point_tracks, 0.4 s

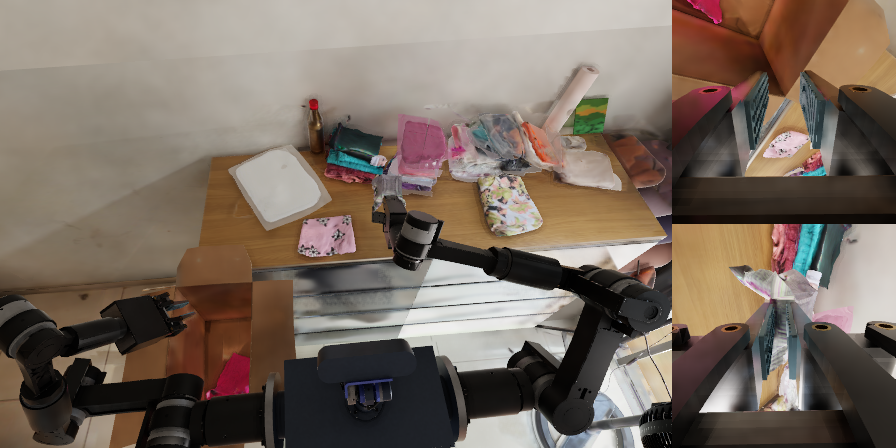R 147 -59 1037, 2 -37 93, -1 -93 -37, 9. L -359 205 867, 19 7 98, -55 -82 17, 23. Camera 1345, -2 -54 -84
0: (393.0, 218.4, 0.926)
1: (387.4, 208.2, 1.042)
2: (387.8, 198.5, 1.032)
10: (150.1, 319.6, 0.749)
11: (180.4, 302.7, 0.870)
12: (189.2, 318.2, 0.863)

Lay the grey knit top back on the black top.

0: (391.9, 209.9, 0.910)
1: (386.2, 198.5, 1.024)
2: (386.5, 191.7, 1.017)
10: (150.1, 319.6, 0.749)
11: (180.2, 302.2, 0.870)
12: (189.4, 318.7, 0.863)
